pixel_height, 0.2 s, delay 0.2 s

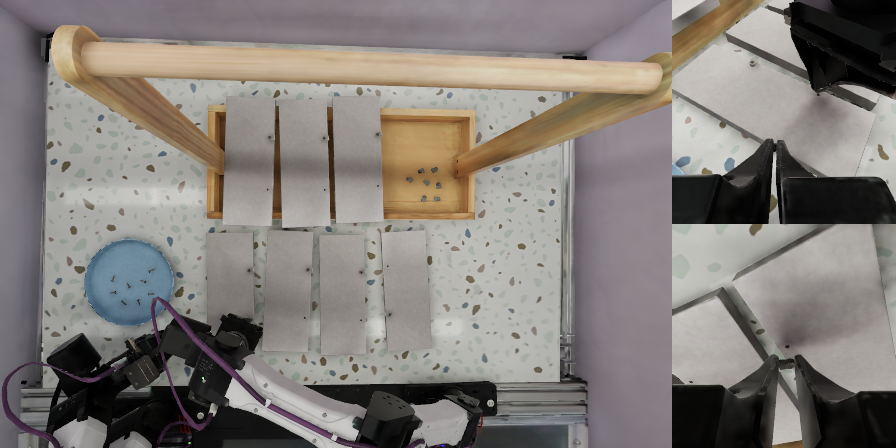R -135 851 -199, -8 98 -19, -90 1 43, 13. L -238 831 -195, 83 18 52, 53 -2 -85, 5. Camera 900, 5 100 1, 100 -5 0

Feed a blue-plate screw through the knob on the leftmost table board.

R242327051500485499494 L190328069500500500495
